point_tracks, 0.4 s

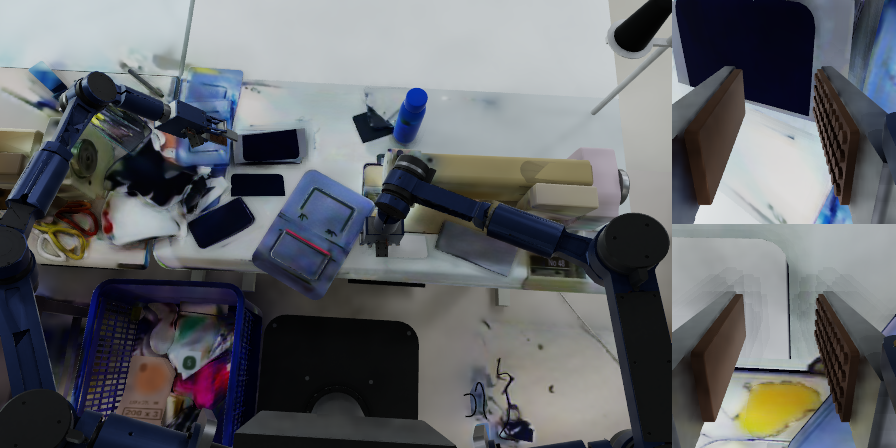R 103 47 1177, 1 24 97, -100 0 1, 31. L -269 -212 1184, 57 15 81, -82 23 53, 29. Camera 1174, 0 -26 -97
0: (382.3, 232.0, 1.061)
1: (388.2, 242.9, 1.177)
2: (367.7, 242.9, 1.177)
10: (187.8, 122.8, 1.087)
11: (220.6, 141.6, 1.197)
12: (234.4, 135.1, 1.171)

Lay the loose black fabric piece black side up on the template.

0: (382.1, 232.9, 1.065)
1: (388.2, 243.4, 1.182)
2: (367.3, 243.4, 1.182)
10: (187.9, 122.9, 1.087)
11: (220.5, 141.7, 1.197)
12: (234.6, 135.0, 1.171)
